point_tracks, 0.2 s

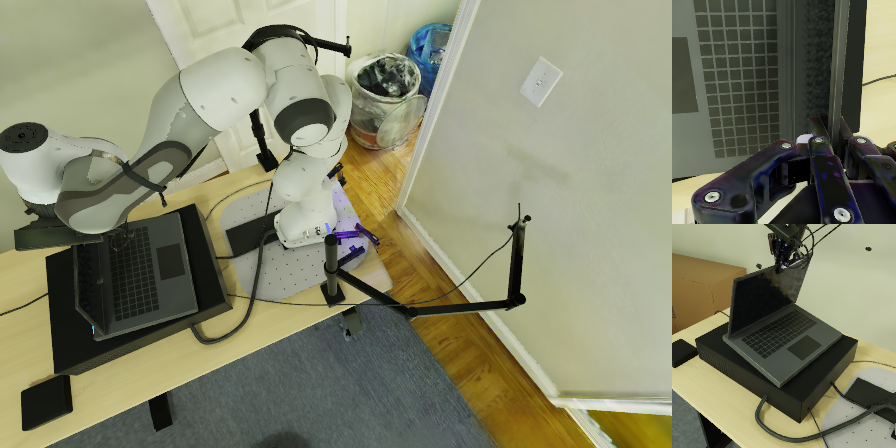R -616 41 814, -33 52 78, -88 11 -45, 8. Camera 1018, 0 -44 -90
0: (61.8, 213.8, 0.720)
1: (83.6, 240.6, 0.820)
2: (69.3, 242.2, 0.808)

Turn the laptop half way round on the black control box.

0: (65.7, 218.3, 0.737)
1: (85.9, 243.8, 0.837)
2: (75.9, 245.0, 0.828)
